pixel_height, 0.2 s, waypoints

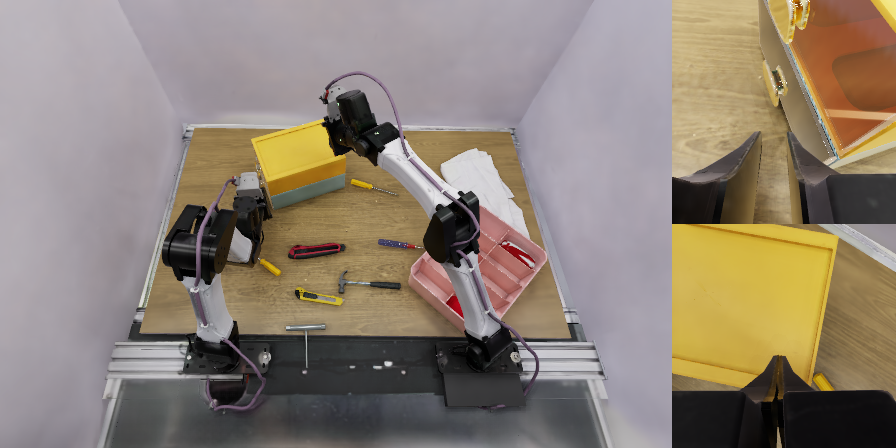R -4 767 688, -45 58 68, 83 0 56, 0. L -216 908 602, -4 24 97, 100 -8 6, 18. Camera 961, 1 87 49, 100 -1 0

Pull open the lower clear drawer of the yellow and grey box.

R332143189499500499500 L260197053500500500499
